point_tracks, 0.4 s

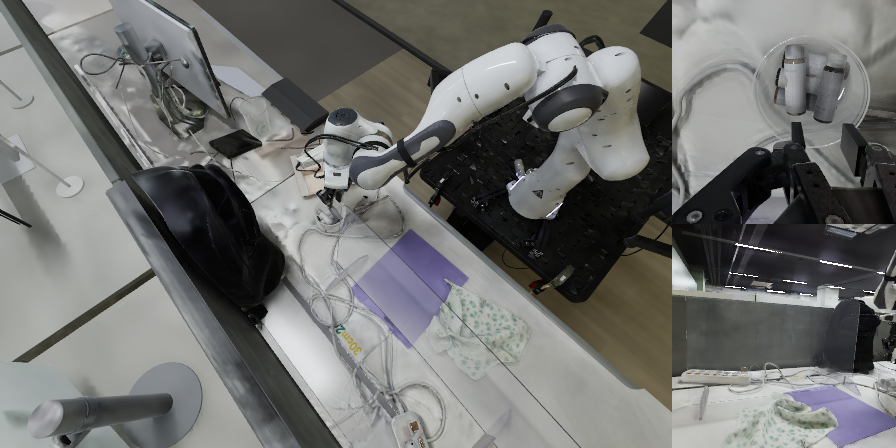R -7 -75 1035, -7 53 85, 76 -52 39, 35. Camera 1032, 0 -45 -89
0: (336.5, 177.8, 0.934)
1: (327.6, 205.5, 1.025)
2: (340.1, 197.4, 1.046)

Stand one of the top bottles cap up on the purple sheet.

0: (334.2, 176.7, 0.934)
1: (325.0, 204.5, 1.024)
2: (337.4, 196.3, 1.046)
